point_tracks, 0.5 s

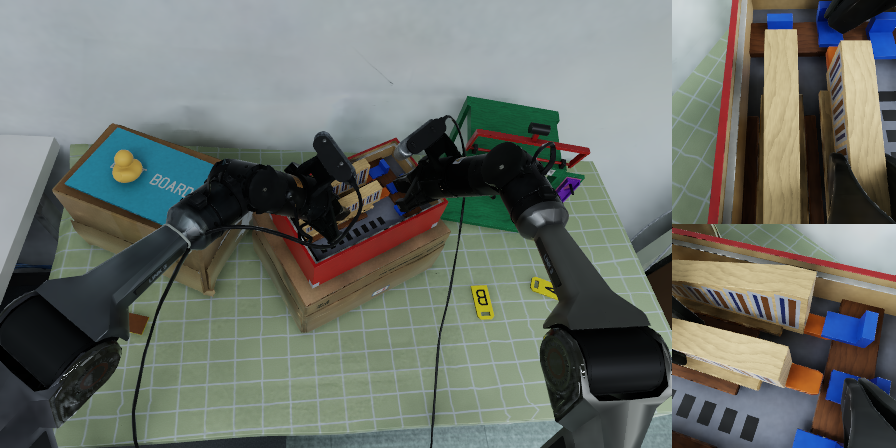R 112 -69 779, -52 0 85, 70 -57 43, 0. L 4 -26 743, 52 10 85, 50 77 -40, 18. Camera 849, 9 -51 -86
0: (454.7, 177.2, 0.677)
1: (398.3, 186.5, 0.775)
2: (405.8, 180.1, 0.783)
10: (294.4, 196.7, 0.641)
11: (344.3, 217.2, 0.735)
12: (332.6, 199.3, 0.750)

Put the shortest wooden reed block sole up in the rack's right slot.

0: (452.8, 176.3, 0.666)
1: (395.6, 185.4, 0.764)
2: (403.3, 179.0, 0.772)
10: (289.7, 197.1, 0.639)
11: (341.2, 211.3, 0.734)
12: (334.0, 200.4, 0.743)
